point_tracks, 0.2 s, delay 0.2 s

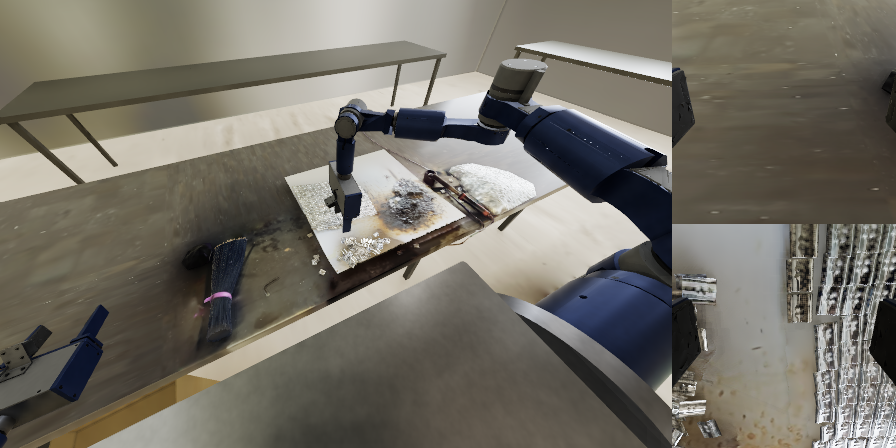R 20 -16 696, -1 64 77, -29 -74 61, 78. L -530 200 430, -40 -42 82, 91 -31 28, 86. Base. Head -25 50. Camera 594, 0 -64 -76
0: (343.6, 191.0, 0.604)
1: (347.1, 230.5, 0.665)
2: (337.9, 208.7, 0.726)
10: (24.6, 385.7, 0.332)
11: (103.9, 312.5, 0.445)
12: (37.6, 335.9, 0.415)
base: (0.000, 0.000, 0.000)
head: (-0.436, 0.871)

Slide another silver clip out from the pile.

0: (350.2, 194.7, 0.582)
1: (353.0, 236.3, 0.641)
2: (343.4, 211.4, 0.706)
10: (24.8, 385.7, 0.332)
11: (103.9, 312.5, 0.445)
12: (37.6, 336.0, 0.415)
